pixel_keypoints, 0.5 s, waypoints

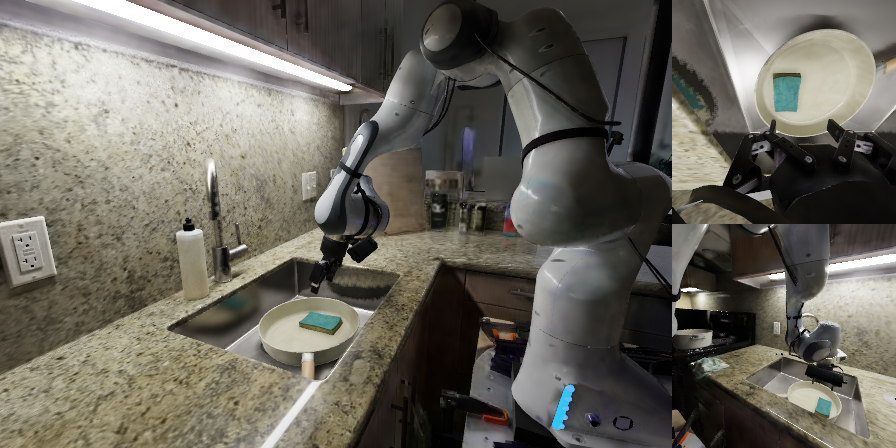R -42 182 943, -27 90 35, -43 21 -88, 89. Camera 384, -1 -97 -23

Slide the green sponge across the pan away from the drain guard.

R497539498495583501475605493
